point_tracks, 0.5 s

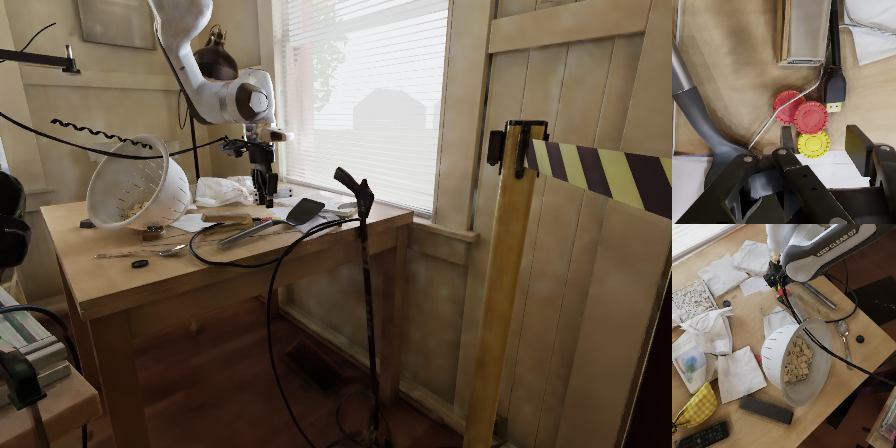R -199 -60 1013, 2 96 29, -55 -23 80, 45. Camera 283, 0 -96 -28
0: (262.4, 160.3, 0.978)
1: (270.6, 205.1, 0.987)
2: (261.5, 200.8, 1.039)

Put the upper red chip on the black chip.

0: (266.0, 164.3, 0.986)
1: (272.9, 208.9, 0.993)
2: (264.4, 204.5, 1.046)
